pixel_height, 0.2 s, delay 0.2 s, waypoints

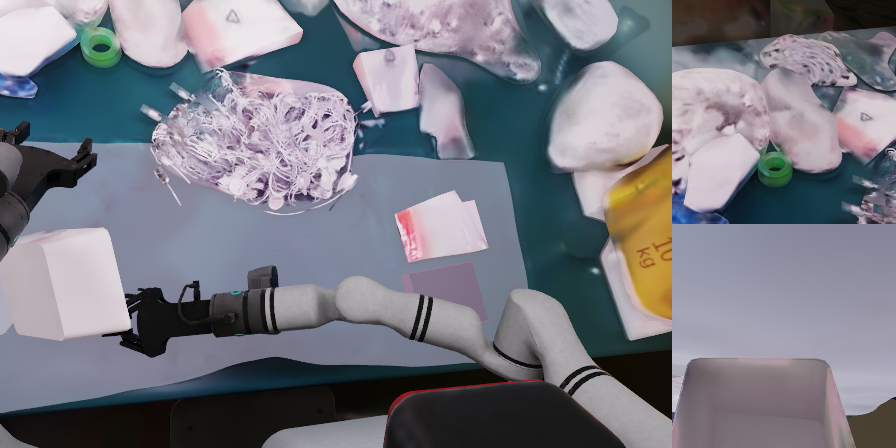R -76 744 53, -93 35 -9, 14 13 -98, 13. L -153 633 254, 14 60 79, 98 0 -18, 64. Camera 858, 28 92 27, 96 -29 0

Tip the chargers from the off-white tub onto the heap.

R112325112499499500487
